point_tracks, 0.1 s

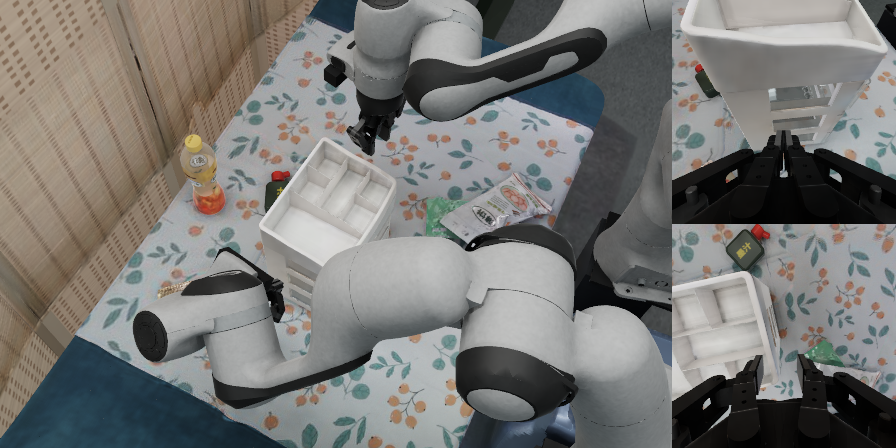R 69 -145 1277, 0 50 87, 66 -65 38, 34. L -107 108 1276, 42 -12 90, 80 52 -30, 1. Camera 1327, 0 -50 -87
0: (380.1, 92.9, 1.173)
1: (366.3, 148.4, 1.267)
2: (386.3, 129.2, 1.287)
10: (235.0, 302.5, 1.168)
11: (278.1, 290.8, 1.273)
12: (268.3, 284.0, 1.279)

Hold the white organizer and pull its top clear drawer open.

0: (368.5, 93.4, 1.176)
1: (359.1, 148.5, 1.270)
2: (374.8, 129.9, 1.289)
10: (234.7, 302.8, 1.172)
11: (277.7, 290.4, 1.276)
12: (268.7, 284.0, 1.282)
